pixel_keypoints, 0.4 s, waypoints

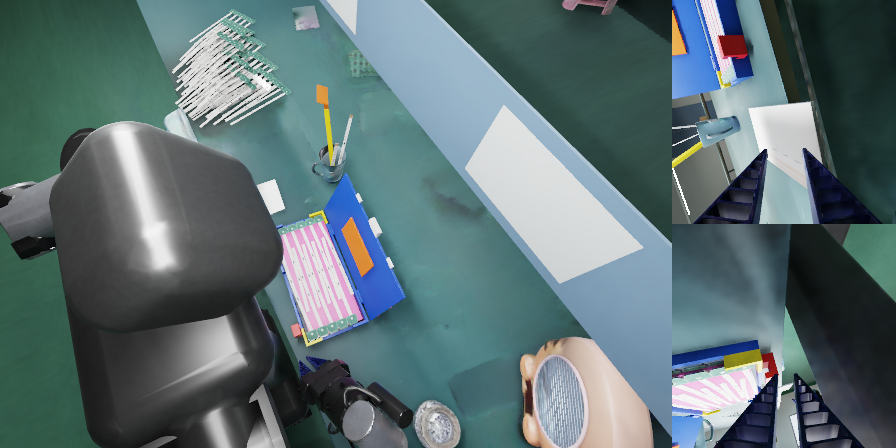R -77 343 827, -50 -4 86, -82 33 -46, 18. L -381 -22 1024, 82 18 54, -56 36 74, 36. Camera 969, 0 -42 -91

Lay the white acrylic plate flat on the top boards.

R492739500477699502462713498 L329484514371494509374484516
